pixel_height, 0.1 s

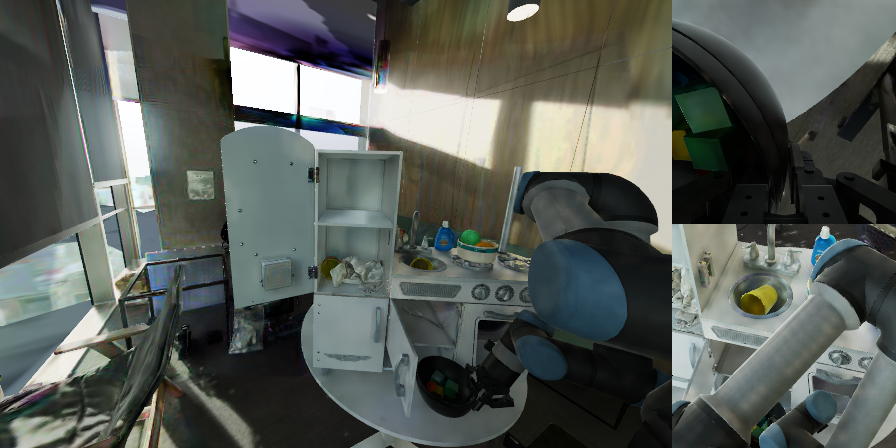R 413 627 513, -40 91 0, 72 32 -62, 8. Camera 765, 1 22 97, 100 -3 0

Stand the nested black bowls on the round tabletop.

R473415091501497500492
